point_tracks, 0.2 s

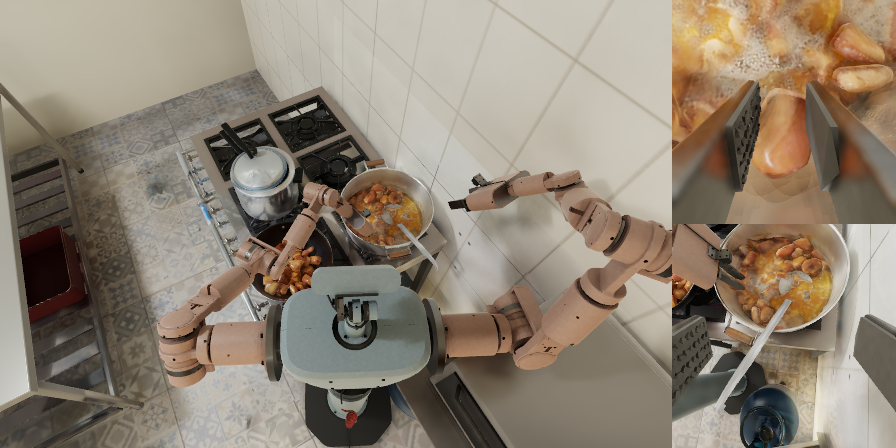R 382 -77 1111, -38 7 92, 81 -46 37, 82. L 118 18 1450, 41 31 86, 60 62 -51, 24. Camera 1391, -2 -51 -86
0: (494.2, 192.5, 1.000)
1: (451.5, 205.9, 1.092)
2: (474.8, 191.3, 1.129)
10: (354.9, 218.7, 1.347)
11: (369.7, 232.1, 1.439)
12: (362.4, 225.1, 1.461)

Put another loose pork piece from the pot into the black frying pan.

10: (347.0, 214.5, 1.311)
11: (362.9, 226.3, 1.406)
12: (356.7, 219.6, 1.424)
